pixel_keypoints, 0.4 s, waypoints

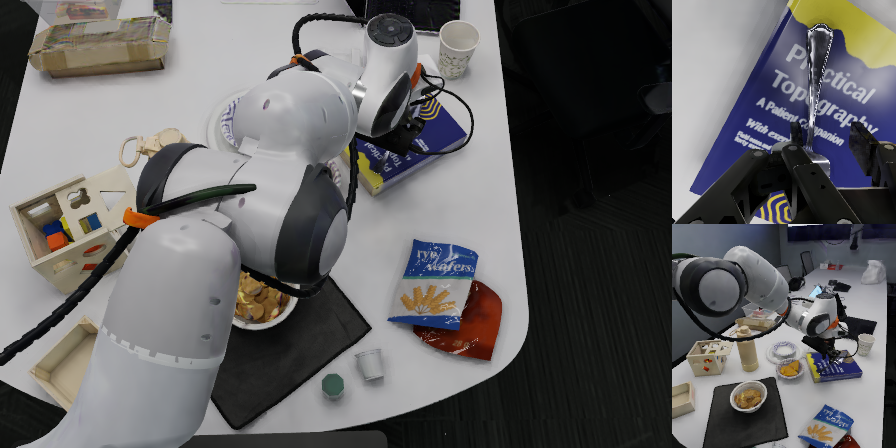R 109 -181 1201, 8 31 95, -89 -41 21, 40. Camera 1087, 0 -45 -90

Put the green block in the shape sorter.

R544427403555491405520461410
